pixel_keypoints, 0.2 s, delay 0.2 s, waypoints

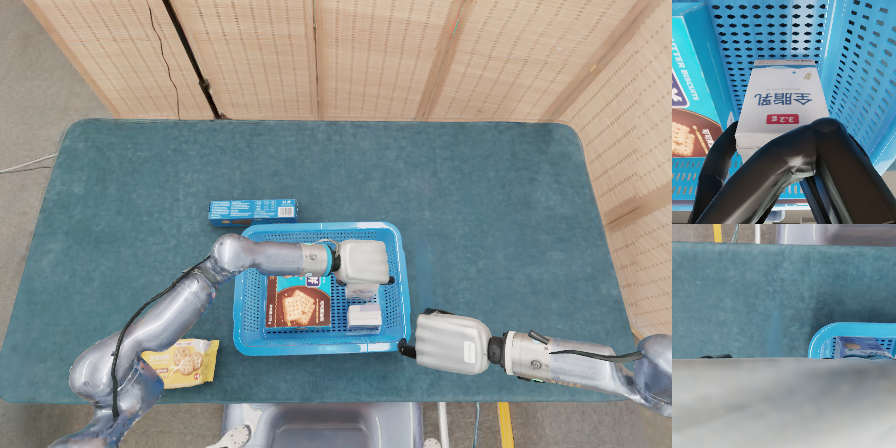R 173 201 650, 9 37 92, -100 7 7, 92, tips -25 76 134, -32 152 135, -34 78 85, -46 79 69, -62 78 62. L 54 121 777, -1 67 74, 100 -2 3, 70, tips 24 85 126, 39 143 134, 37 79 83, 48 81 66, 63 82 57. Camera 856, 2 -38 -93

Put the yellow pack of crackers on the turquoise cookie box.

R612660500632667500564674499t500501500i500499500 L530532490549584491504586491t500500500i500500500m500500500
